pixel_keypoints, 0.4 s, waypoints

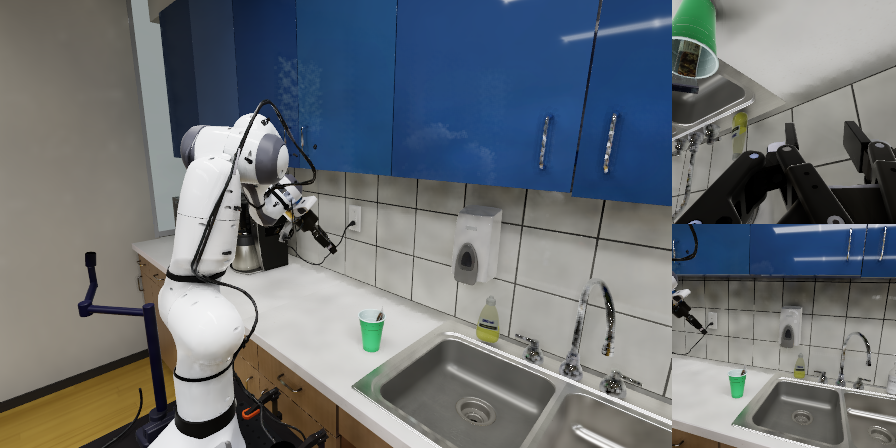R -11 88 1262, 66 72 22, -9 -22 97, 40. Camera 675, 0 -97 -23

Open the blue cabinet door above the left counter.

R459437503479476537474472523
